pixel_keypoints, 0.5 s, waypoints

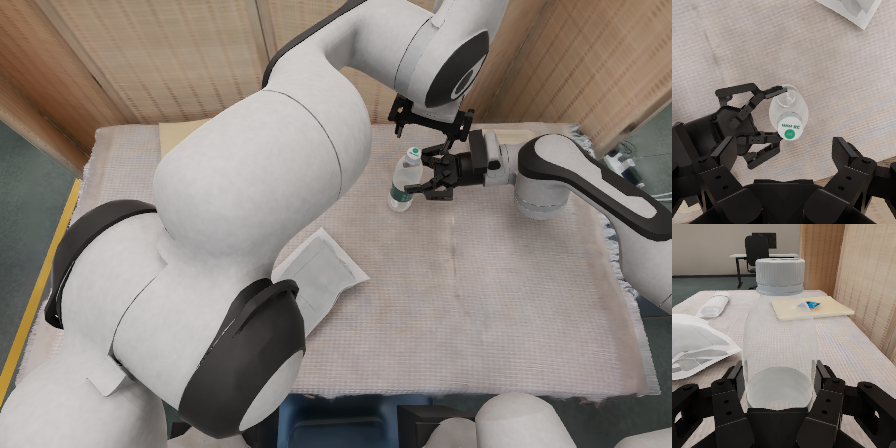R 171 -111 848, -96 9 26, 2 -92 39, 56. L 170 -166 717, 1 39 92, -94 -31 14, 84. Camera 873, -2 -39 -92

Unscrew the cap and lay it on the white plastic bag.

R628419500573439509573418491 L602301488561356491615381488
